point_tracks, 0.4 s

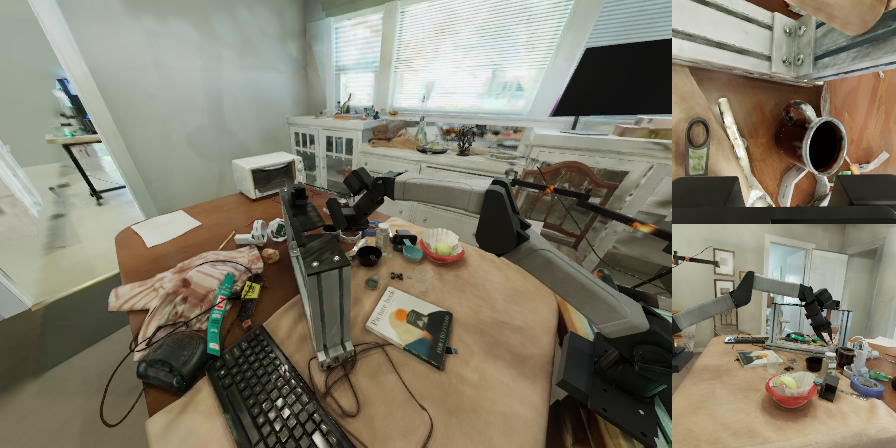R 54 19 748, -48 51 72, -34 -86 39, 20. Camera 516, -1 -86 -51
0: (371.8, 210.3, 0.662)
1: (353.5, 234.5, 0.740)
2: (349.3, 224.5, 0.756)

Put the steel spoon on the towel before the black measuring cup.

0: (364.7, 223.4, 0.690)
1: (349.3, 246.9, 0.766)
2: (343.6, 237.6, 0.779)
